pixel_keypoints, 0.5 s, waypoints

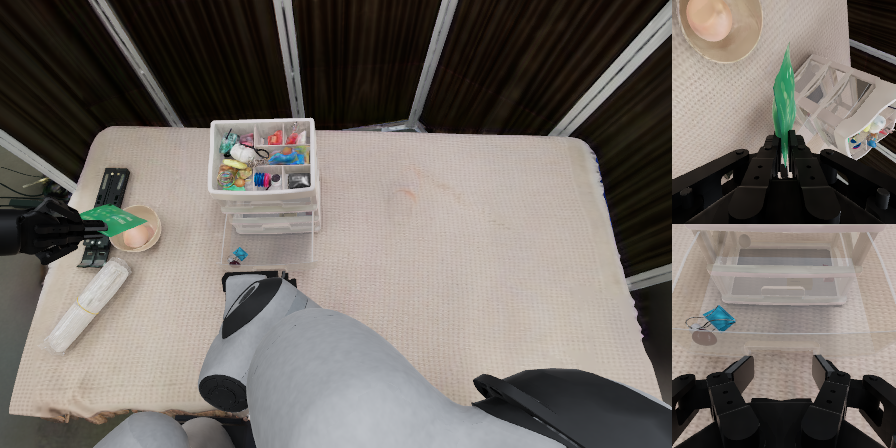R -142 115 769, 0 -31 95, 100 -4 -1, 55. L -446 10 668, 67 -3 74, 36 -86 -36, 6. Camera 847, -1 -37 -93

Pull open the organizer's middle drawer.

R423622501415579501453578500 L174512500261501502260515498
